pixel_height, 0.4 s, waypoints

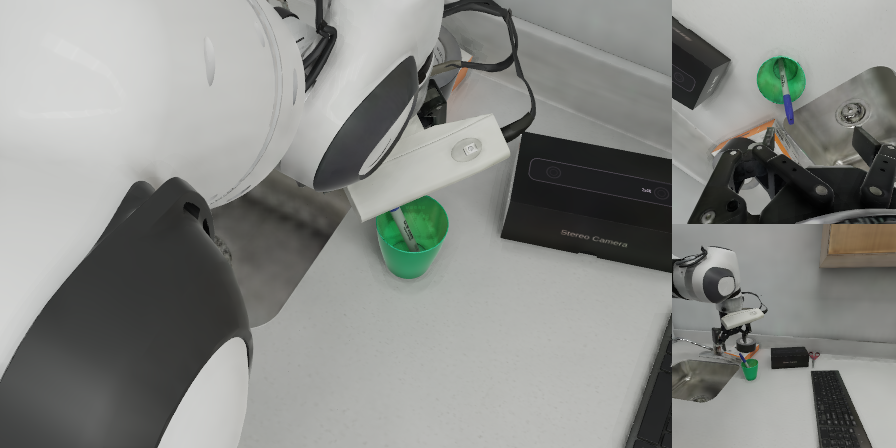R 29 742 553, -1 97 23, -91 9 -41, 83. Camera 916, 0 84 55, 100 0 0

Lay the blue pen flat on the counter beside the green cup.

R395171151505484495500
